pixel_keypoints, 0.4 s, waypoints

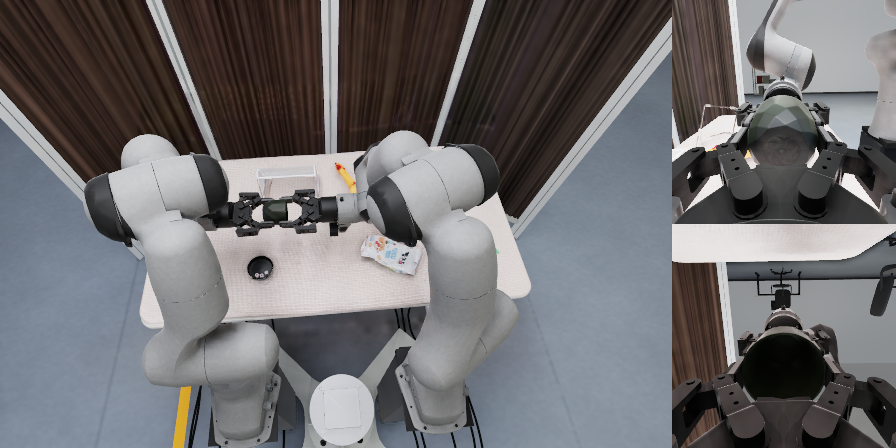R -151 -34 1093, -100 6 -3, 6 85 -53, 71. L -187 -32 1092, 100 -5 4, 6 85 -52, 66. Camera 1113, 0 -53 -85

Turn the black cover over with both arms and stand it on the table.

R489479500448472491447493510 L393486500435507496435461504
